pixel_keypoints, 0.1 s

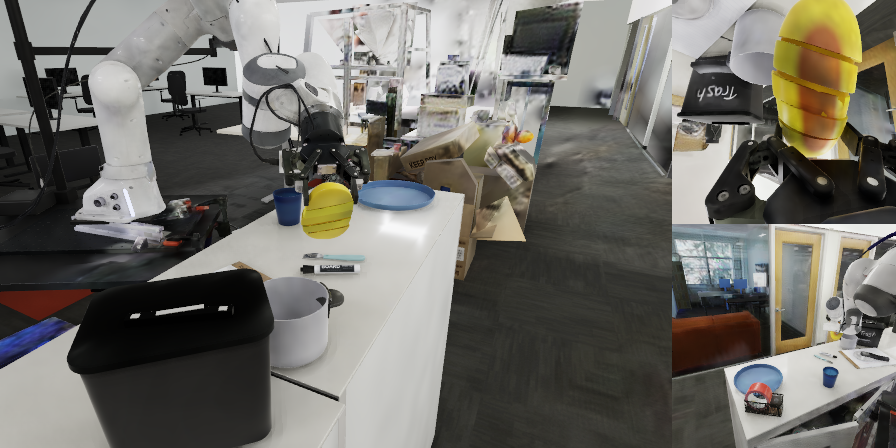R -8 -37 629, 12 81 -57, 99 -4 14, 67. Camera 409, 0 -92 -38

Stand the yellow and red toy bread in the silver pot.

R502378487497454475527452465
